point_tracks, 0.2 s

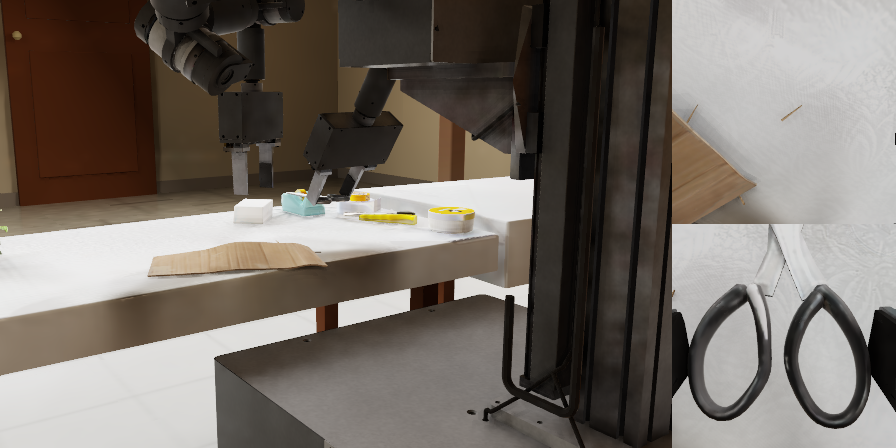R -11 -54 1233, -35 74 57, 77 -13 63, 67. L -144 -71 1219, 0 98 19, 36 -17 92, 86. Camera 265, 0 -98 -19
0: (354.3, 138.6, 1.165)
1: (310.7, 195.9, 1.206)
2: (348.5, 191.0, 1.261)
10: (252.5, 114.6, 1.196)
11: (267.5, 180.0, 1.267)
12: (239.5, 187.3, 1.170)

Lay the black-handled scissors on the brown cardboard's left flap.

0: (352.0, 137.5, 1.166)
1: (308.7, 195.1, 1.203)
2: (340.9, 190.3, 1.259)
